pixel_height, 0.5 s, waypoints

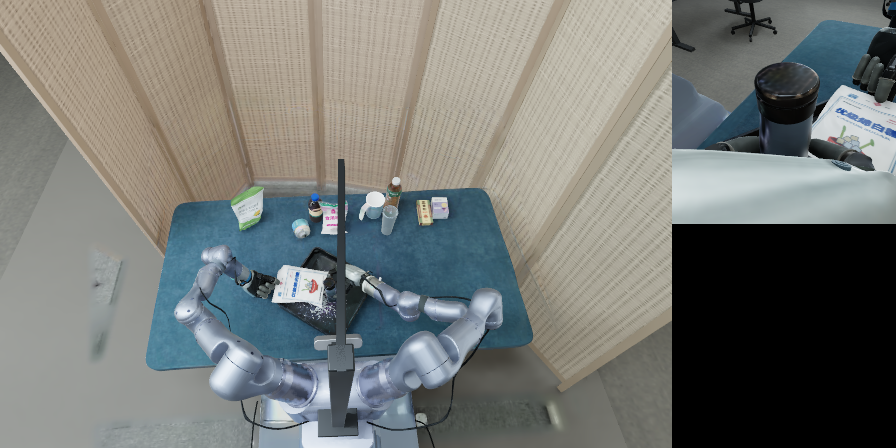R -12 1209 513, -72 50 -49, -54 3 84, 39, tips -18 96 111, -42 132 132, -35 75 73, -49 70 65, -64 71 56. L -199 1287 576, 97 16 16, -20 94 27, 0, tips 3 101 98, 31 115 139, 37 66 97, 46 70 74, 63 69 66. Camera 1351, 0 84 54, 100 0 0

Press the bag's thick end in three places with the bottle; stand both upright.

R363294124498510499461t500500501i500499500 L264259165500499541499t500500501
